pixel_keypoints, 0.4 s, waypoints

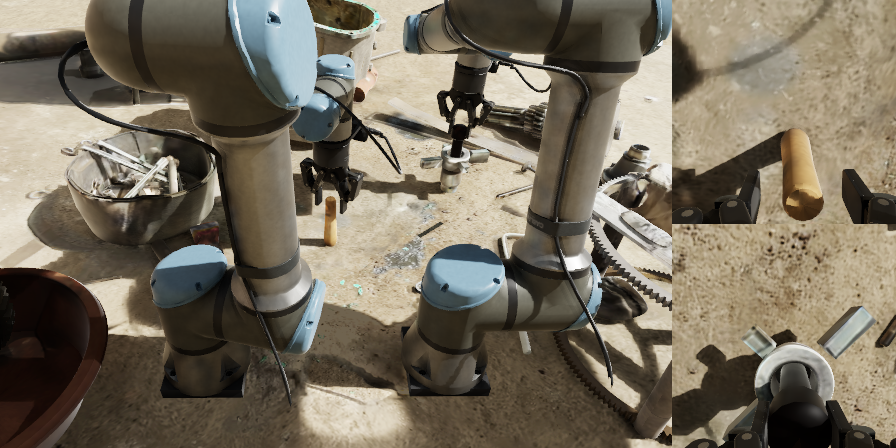R 309 -231 1258, -1 78 62, 87 31 -38, 40. L -11 -43 1111, -1 79 62, 88 31 -37, 57. Camera 764, 1 -79 -62

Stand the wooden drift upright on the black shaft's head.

R628314518613377514627383521 L495403502499475511490471493
